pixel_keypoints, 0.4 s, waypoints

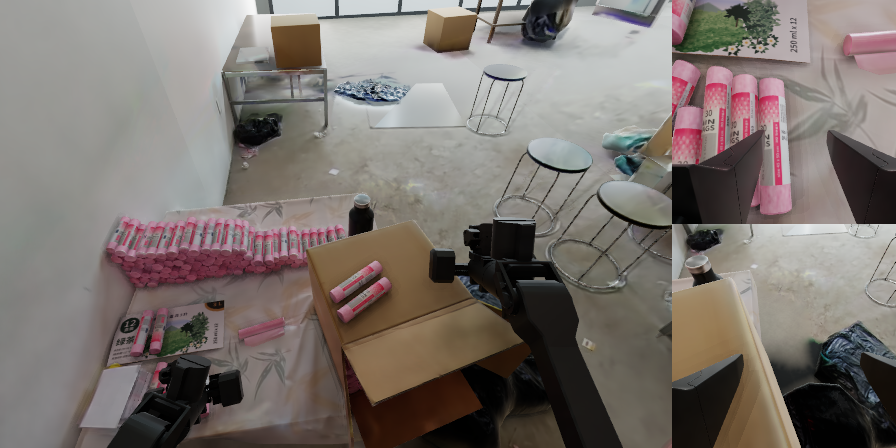R 273 70 663, 2 -14 99, 100 2 -2, 86. L -296 360 713, -13 12 98, 97 -17 15, 43. Camera 819, -1 -71 -71

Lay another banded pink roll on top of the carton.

R656576500 L350783513382739512350753507
